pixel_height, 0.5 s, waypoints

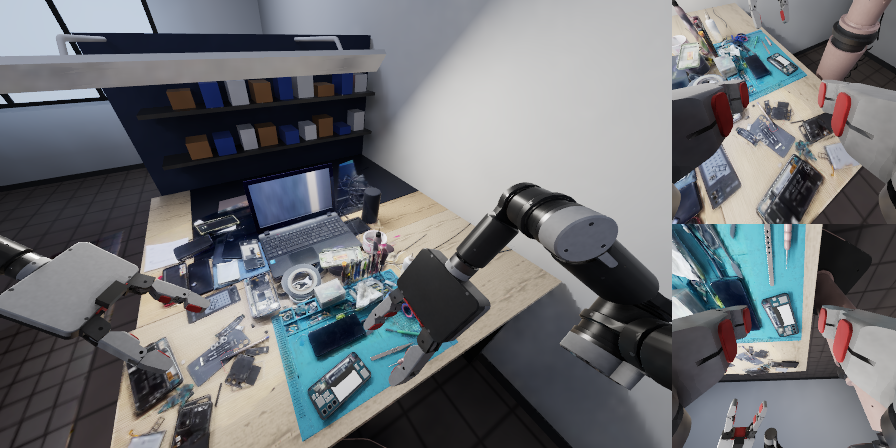R 109 565 233, -42 90 -15, 31 -1 -95, 106. L -319 484 235, 76 64 -9, -13 2 -99, 106. Base. Camera 691, 0 62 78, 100 0 0

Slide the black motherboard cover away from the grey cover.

R383350126 L190334200501497497494 B501500499
